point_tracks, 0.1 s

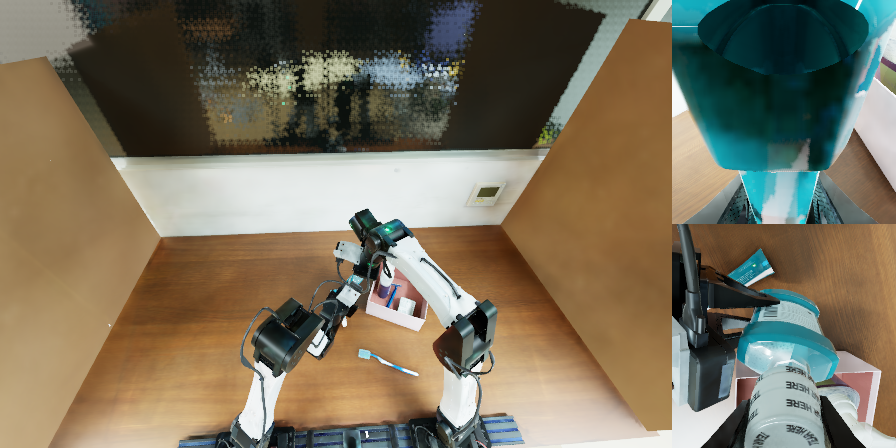R 80 139 793, -14 46 88, 28 -83 48, 31. L 52 221 912, 40 -52 75, 86 50 -12, 29. Camera 897, 1 -70 -71
0: (372.4, 255.8, 0.687)
1: (360.0, 277.1, 0.781)
2: (363.9, 261.9, 0.805)
10: (337.1, 312.9, 0.821)
11: (356.7, 290.2, 0.909)
12: (344.7, 282.9, 0.915)

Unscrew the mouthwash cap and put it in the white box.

0: (374.3, 256.3, 0.688)
1: (362.3, 274.8, 0.786)
2: (365.5, 264.5, 0.802)
10: (337.1, 312.9, 0.821)
11: (355.4, 289.4, 0.910)
12: (346.0, 283.7, 0.914)
